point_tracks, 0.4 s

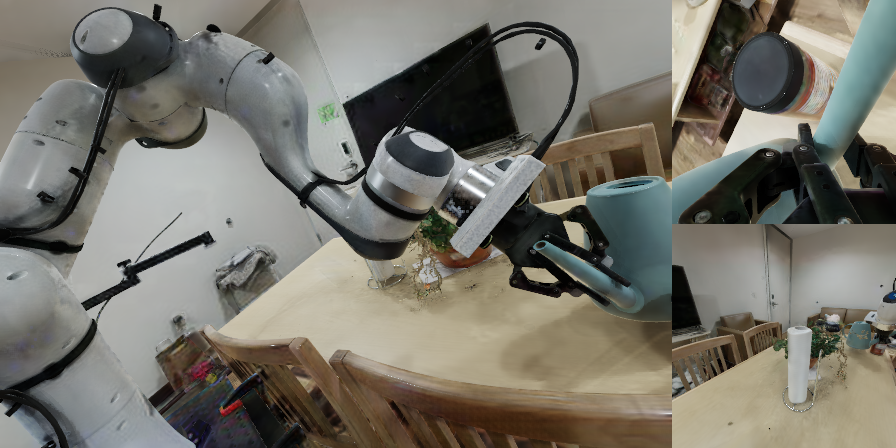R 336 79 402, 72 59 -36, -51 81 30, 24. Camera 426, -40 -89 -22
0: (517.5, 229.6, 0.445)
1: (620.4, 274.1, 0.396)
2: (593.5, 300.5, 0.409)

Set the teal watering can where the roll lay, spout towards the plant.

0: (499.4, 183.2, 0.436)
1: (595.3, 229.8, 0.391)
2: (583.1, 243.1, 0.397)
